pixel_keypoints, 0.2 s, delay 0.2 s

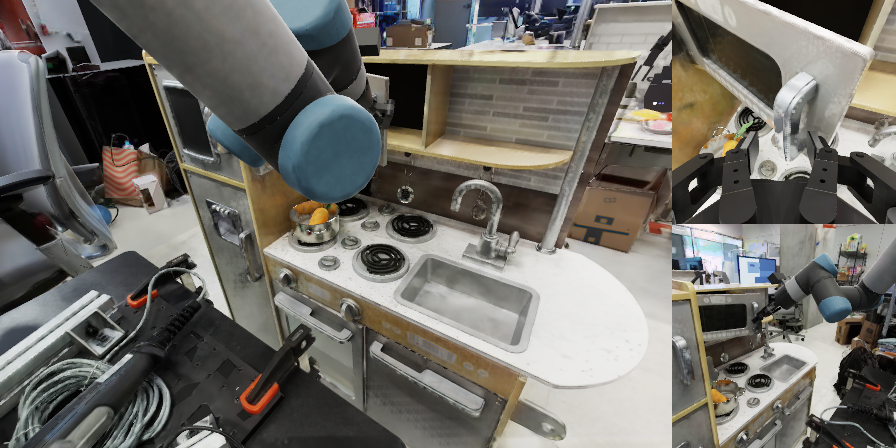R 43 -172 592, 25 12 96, 96 10 -26, 43. Camera 571, -5 -84 -54

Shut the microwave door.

R530308517519357514556357518
